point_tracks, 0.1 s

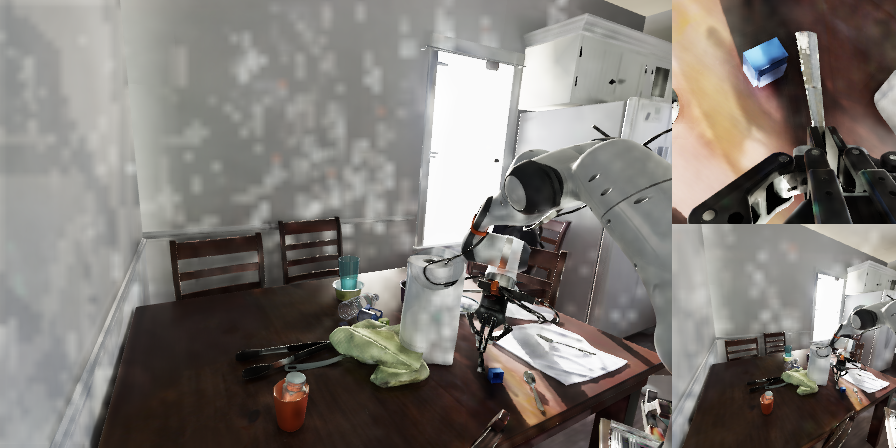R 425 358 951, -39 87 -29, -88 -26 39, 10. Camera 572, 3 -98 -20
0: (492.3, 308.0, 0.986)
1: (487.5, 349.3, 0.945)
2: (476.7, 345.1, 0.957)

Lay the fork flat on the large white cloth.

0: (499.3, 298.8, 0.977)
1: (498.4, 340.6, 0.931)
2: (491.0, 338.5, 0.935)
